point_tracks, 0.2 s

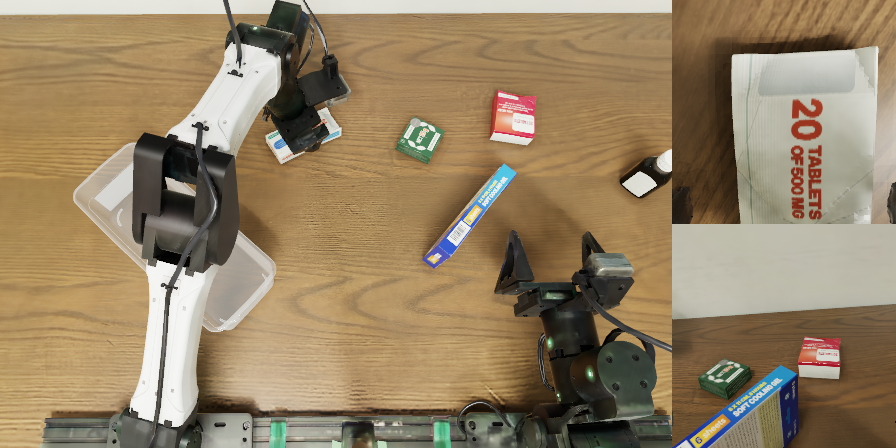R 274 23 628, -3 -92 40, 99 1 10, 94. L -60 -168 860, 18 21 96, 49 83 -27, 79. Camera 787, 0 -33 -95
0: (571.9, 336.8, 0.580)
1: (508.1, 241.4, 0.622)
2: (593.4, 242.3, 0.634)
10: (282.3, 96.1, 0.744)
11: (315.3, 150.0, 0.846)
12: (288.7, 105.6, 0.873)

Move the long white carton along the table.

0: (572.0, 336.8, 0.580)
1: (508.2, 241.4, 0.622)
2: (593.4, 242.3, 0.634)
10: (282.3, 101.8, 0.751)
11: (315.2, 155.3, 0.852)
12: (288.3, 112.4, 0.880)
